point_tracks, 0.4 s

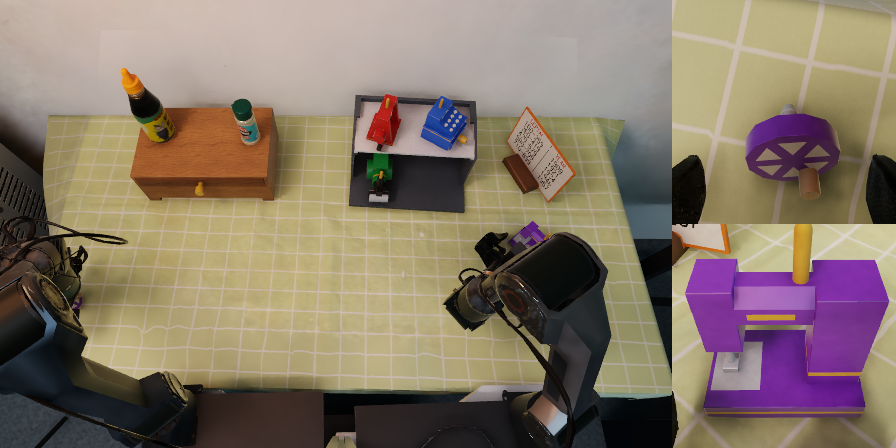R 366 65 877, 67 -31 67, 64 70 -31, 98. L -500 140 839, -30 43 85, -16 -90 40, 68. Camera 861, -1 -40 -91
0: (496.3, 281.3, 0.796)
1: (500.2, 235.5, 0.895)
2: (546.6, 279.4, 0.858)
10: (54.1, 278.0, 0.737)
11: (70.6, 276.6, 0.857)
12: (67.3, 322.1, 0.822)

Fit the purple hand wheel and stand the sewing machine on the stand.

0: (500.6, 277.2, 0.806)
1: (503.8, 231.9, 0.905)
2: (549.8, 275.9, 0.869)
10: (57.3, 276.1, 0.755)
11: (71.5, 278.2, 0.873)
12: (69.1, 322.4, 0.835)
